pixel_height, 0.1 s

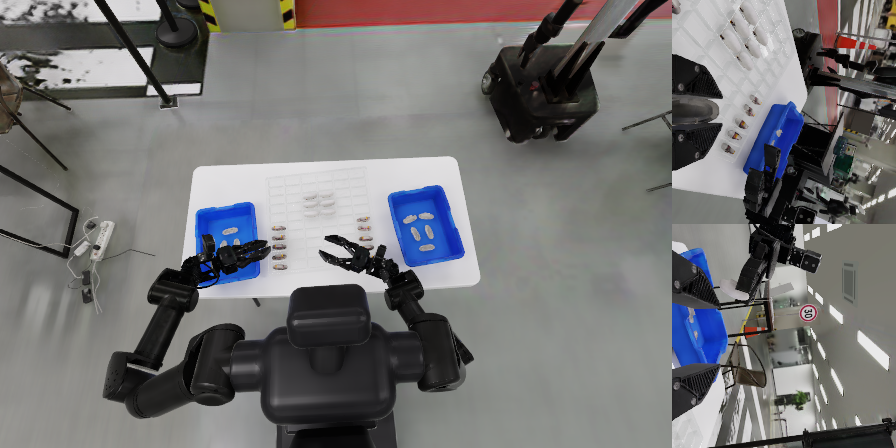R -45 1124 365, -93 -12 36, 34 12 93, 50. L -244 1112 355, 86 30 42, 50 -28 -82, 22. Camera 1328, 0 93 37, 100 0 0

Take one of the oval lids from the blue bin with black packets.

R317244205504488500499 L272244224511511490489
